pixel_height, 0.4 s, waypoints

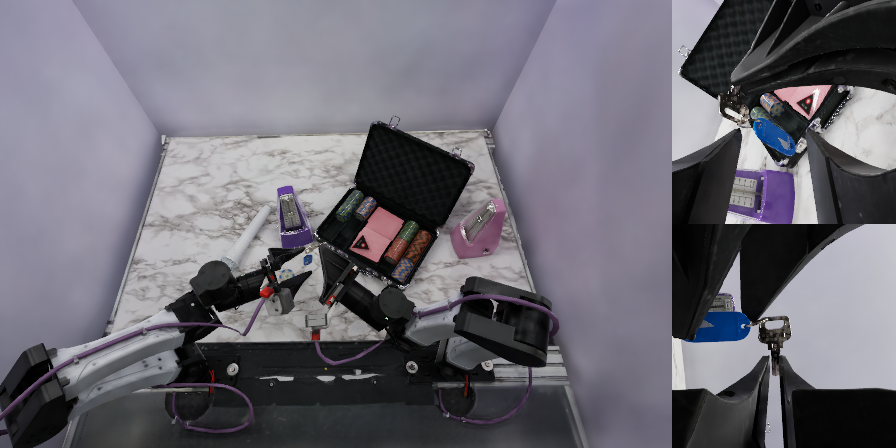R -42 679 327, -80 -22 56, 13 -97 -20, 7. L -82 704 313, 93 6 37, 23 67 -70, 52. Camera 905, -1 86 50, 100 2 0

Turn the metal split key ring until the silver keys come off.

R322252226500499500493 L303256219527496505499
